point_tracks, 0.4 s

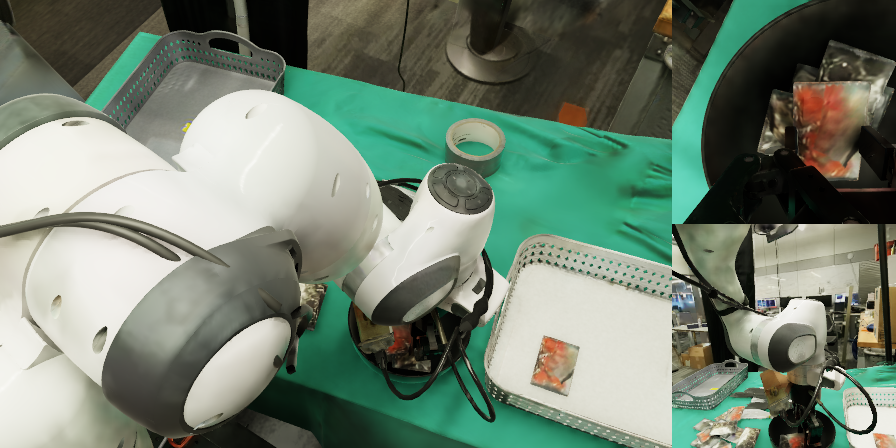R 108 152 999, -6 56 83, -16 -82 55, 46. Camera 961, 0 -56 -83
0: (426.4, 291.4, 0.899)
1: (417.9, 354.5, 0.980)
2: (407.7, 311.6, 1.017)

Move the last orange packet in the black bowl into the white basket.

0: (488.1, 232.8, 0.813)
1: (481.4, 302.3, 0.897)
2: (458.9, 270.6, 0.924)
